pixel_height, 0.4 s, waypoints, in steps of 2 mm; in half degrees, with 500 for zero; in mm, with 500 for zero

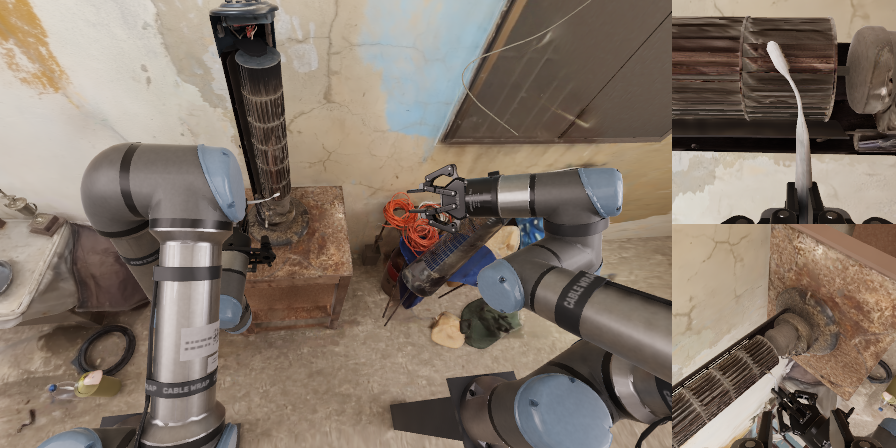R 207 502 391, -73 59 35, 17 65 -74, 40. L -202 667 485, -3 5 100, 1 100 -5, 9. Camera 1303, 6 84 54, 100 -7 0

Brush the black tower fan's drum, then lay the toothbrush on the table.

R414201401500500500499 L245209306500500500491
